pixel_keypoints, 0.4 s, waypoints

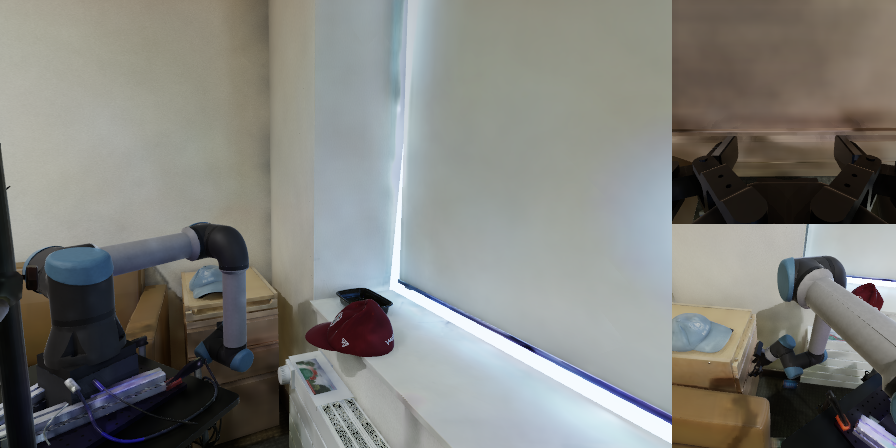R -471 563 1452, -30 68 67, 90 -4 44, 85. Camera 530, 2 -99 -13

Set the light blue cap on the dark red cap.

R395676500381697502403691498
